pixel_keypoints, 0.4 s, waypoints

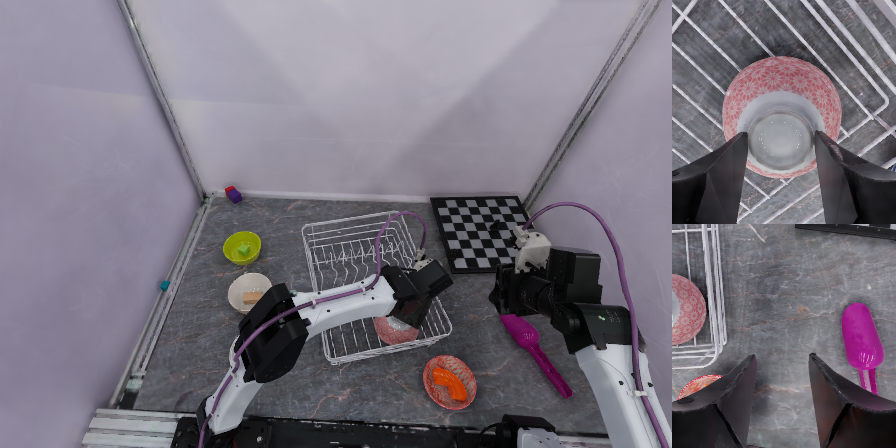R 353 149 728, -11 -11 99, 99 -11 10, 40. L 166 218 852, 23 21 95, 85 43 -30, 48. Camera 885, 0 -65 -76

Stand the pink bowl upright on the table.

R699628501638599485664596503 L569601409587611416566596417
